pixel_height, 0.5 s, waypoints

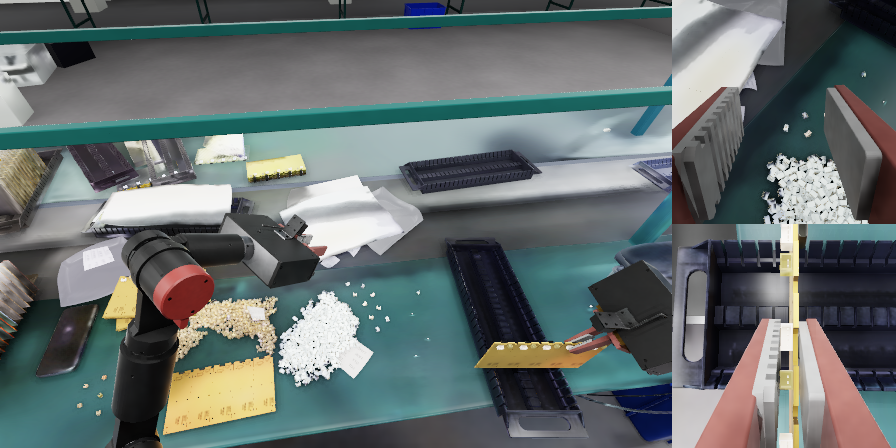R 414 539 245, -50 86 0, 0 0 100, 6. L -44 448 396, 56 60 57, 71 0 -70, 32. Base. Head 0 45. Camera 685, 0 70 71, 100 0 0

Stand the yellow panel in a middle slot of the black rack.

R576346142500500500494 L313245237 B500500500 E500499
